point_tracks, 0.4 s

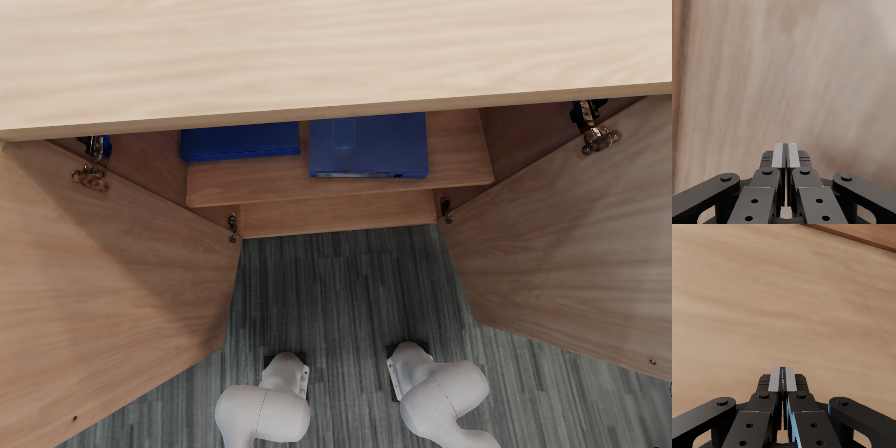R 602 150 578, -81 -54 23, 23 8 97, 1. L -508 281 535, 72 -58 39, 70 60 -39, 1. Camera 1148, 1 -21 -98
0: (662.8, 324.5, 0.550)
1: (607.6, 291.7, 0.568)
2: (600.2, 290.1, 0.588)
10: (24.0, 408.5, 0.489)
11: (93.9, 363.1, 0.531)
12: (90.5, 354.9, 0.539)

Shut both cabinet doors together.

0: (662.7, 324.4, 0.551)
1: (607.4, 291.7, 0.568)
2: (600.4, 290.1, 0.588)
10: (58.1, 380.4, 0.522)
11: (116.7, 341.9, 0.548)
12: (113.8, 334.2, 0.556)
